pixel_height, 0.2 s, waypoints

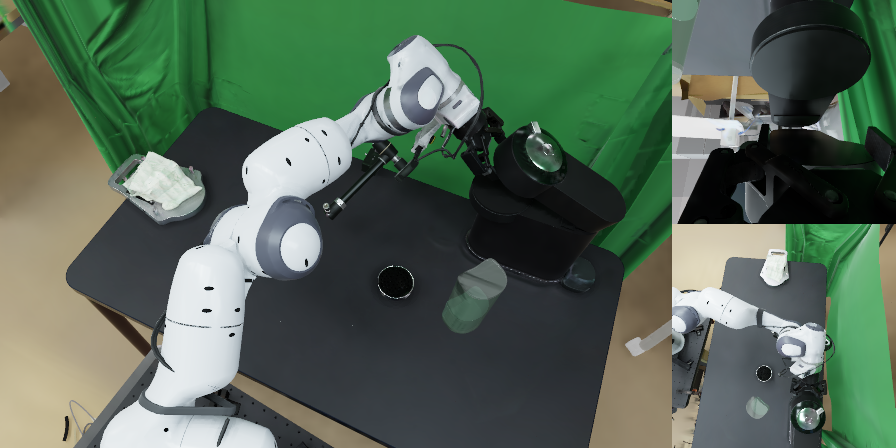R 359 888 723, 68 67 -30, 41 -1 91, 84. Camera 1203, 0 84 54, 100 0 0

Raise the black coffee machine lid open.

R517154357499498500500
